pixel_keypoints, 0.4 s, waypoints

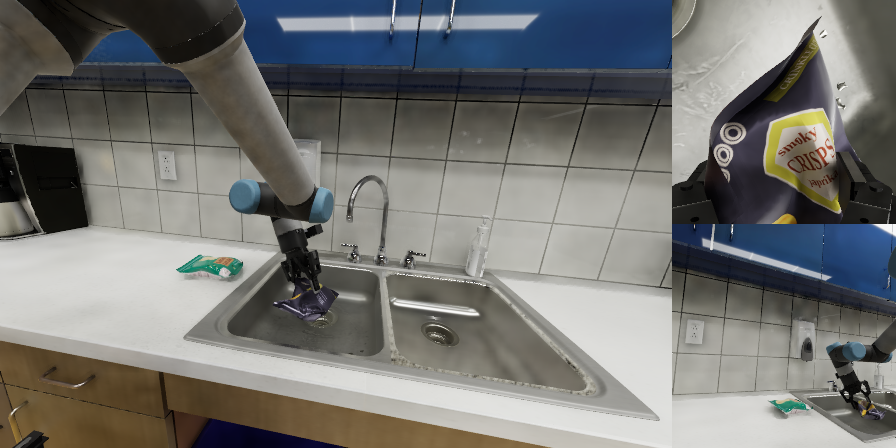R -75 171 621, 32 94 -9, 69 -30 -66, 54. Camera 350, 6 -97 -23

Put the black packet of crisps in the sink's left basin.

R458584534463647536482646532
